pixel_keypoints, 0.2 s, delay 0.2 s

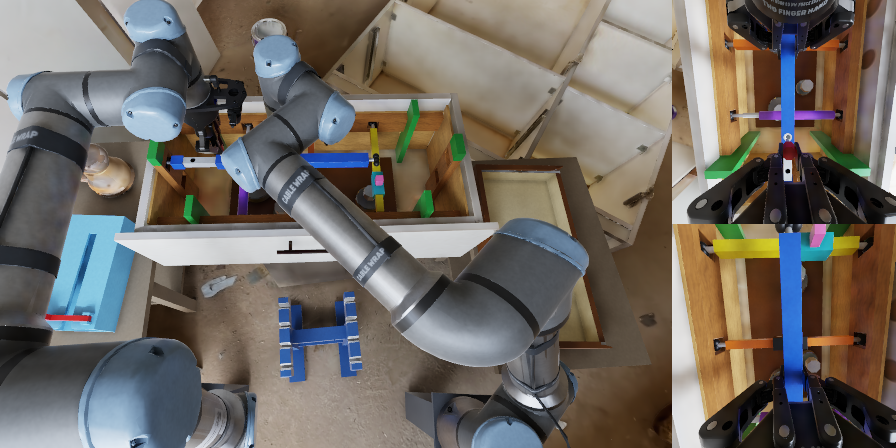R -101 -156 842, -2 38 92, 3 92 -38, 27. L -268 -176 779, -2 37 93, 3 93 -37, 20. Camera 1476, 2 -37 -93

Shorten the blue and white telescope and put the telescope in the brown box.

R437359496444400490444411503 L346332501367391505369379496
